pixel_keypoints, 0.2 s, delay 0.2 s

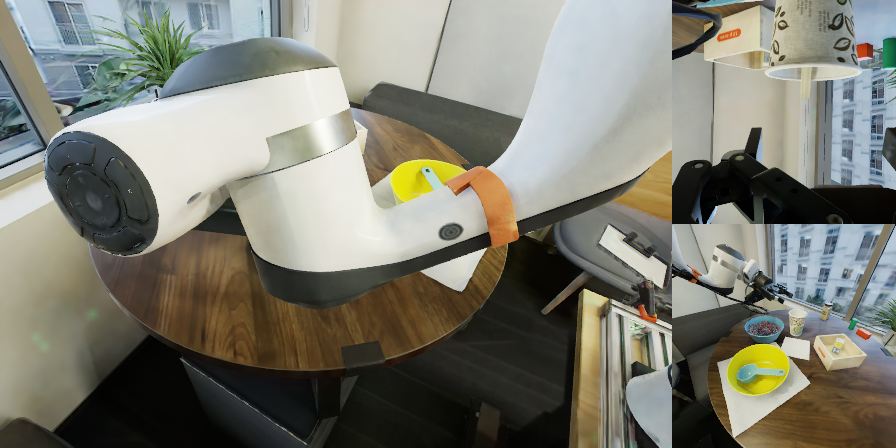R -105 -143 494, 6 -37 93, -99 -13 1, 88. Camera 404, 9 -74 -67

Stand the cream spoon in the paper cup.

R401372504465361502392348503
